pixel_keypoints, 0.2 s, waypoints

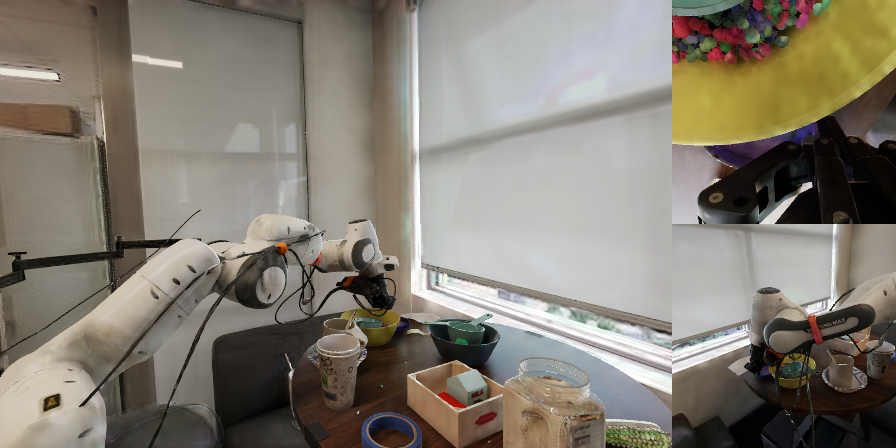R 163 311 1098, 27 93 24, -61 -3 79, 4. Camera 402, -2 -100 -6

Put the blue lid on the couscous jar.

R537574502549620510546619503
